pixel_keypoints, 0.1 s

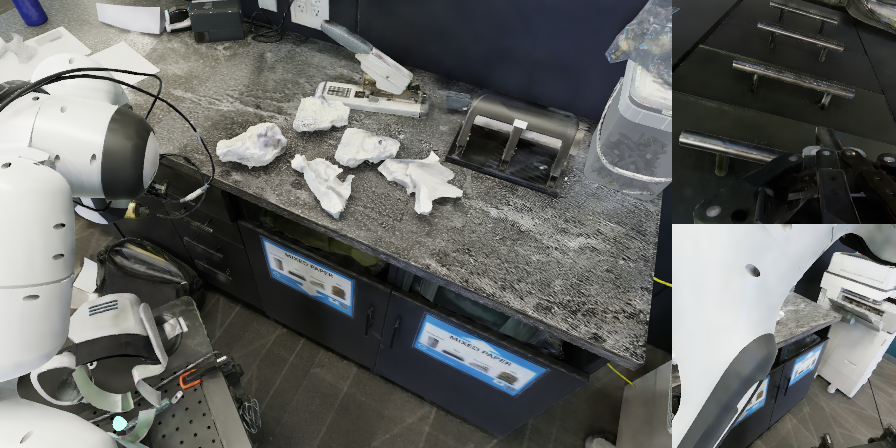R -455 -71 1127, 20 29 94, -96 -13 24, 0. Camera 758, 0 -59 -81

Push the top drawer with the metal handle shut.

R303426517333450517328450515
